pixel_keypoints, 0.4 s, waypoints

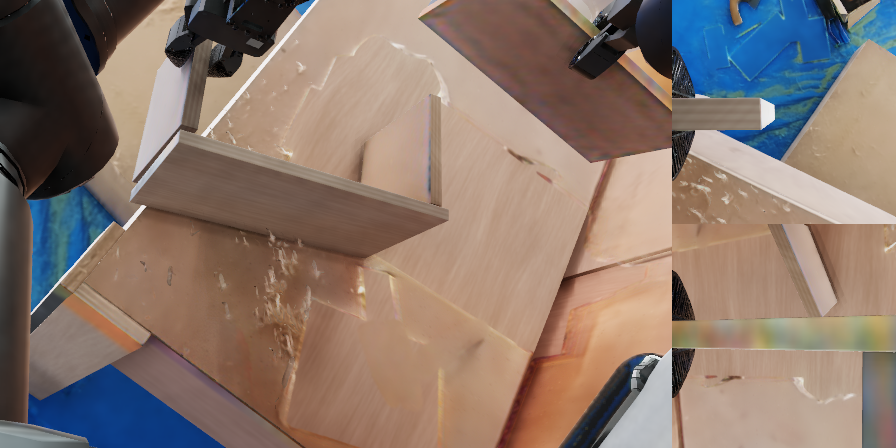R 266 -180 798, -19 20 96, 48 -84 27, 14. L -164 -182 837, -48 19 86, 86 27 43, 19. Camera 855, 50 -29 -82

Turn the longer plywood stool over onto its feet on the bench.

R809173500740264502746243498 L395195503364268497348258507
